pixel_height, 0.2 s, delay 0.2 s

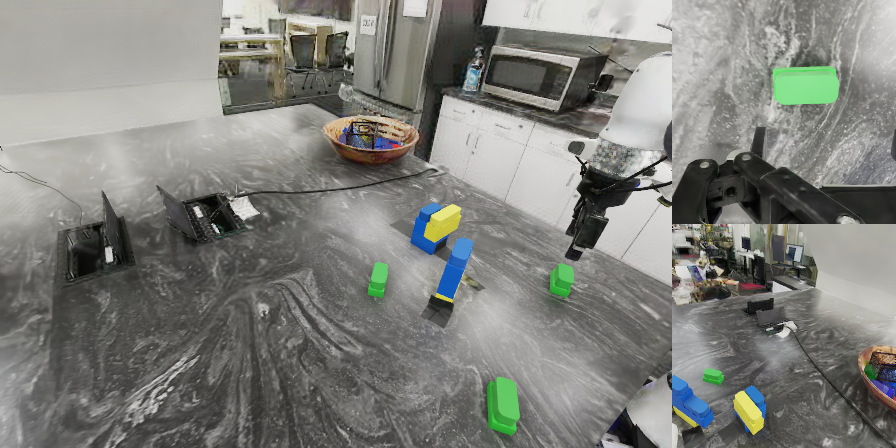R 483 392 498, -1 100 -3, -53 -3 -85, 88. Camera 497, 2 58 82, 100 -4 0

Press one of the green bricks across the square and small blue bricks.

R575255085503496499500
